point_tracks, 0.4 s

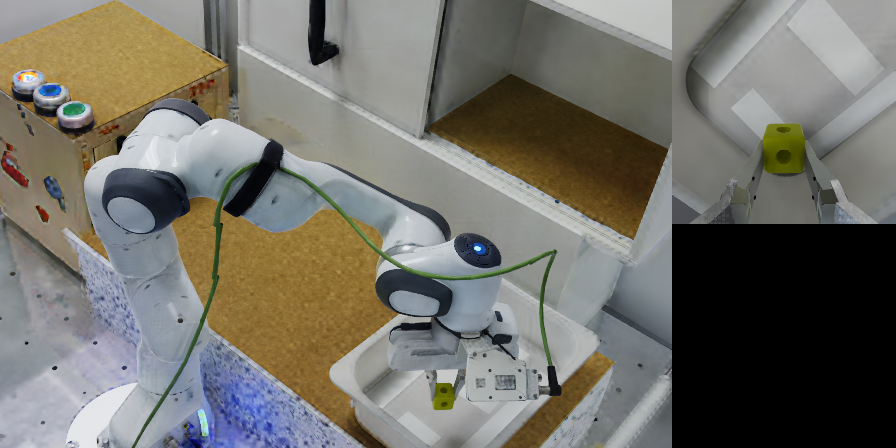R 177 278 1487, -6 74 67, 100 0 9, 32. Camera 1279, 5 -76 -65
0: (454.1, 345.9, 1.406)
1: (427.9, 393.6, 1.485)
2: (459.4, 392.9, 1.489)

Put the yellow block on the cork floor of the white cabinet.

0: (450.8, 321.6, 1.372)
1: (434.8, 372.9, 1.450)
2: (447.1, 372.8, 1.452)
